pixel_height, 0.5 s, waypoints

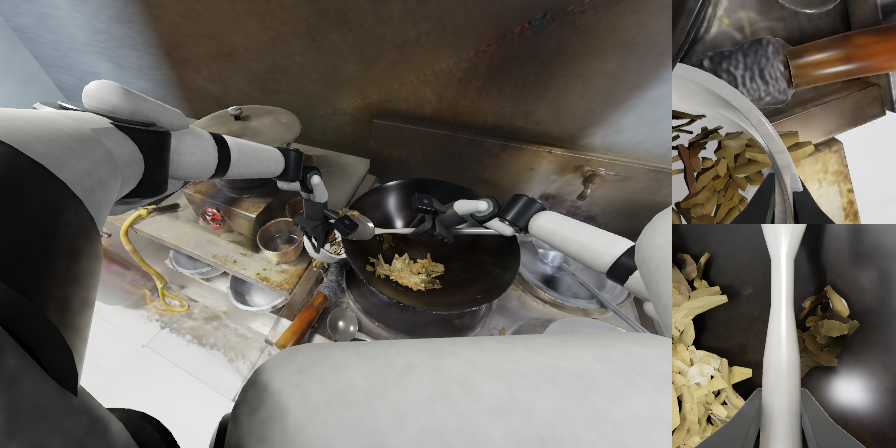R 189 513 445, -67 72 18, 7 -18 98, 15. L -60 505 390, -1 93 -36, -63 -29 -72, 7. Base. Camera 678, -2 73 68, 100 3 0

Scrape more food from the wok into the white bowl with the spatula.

R413221217490499462485 L318249173500500500493 B500500500
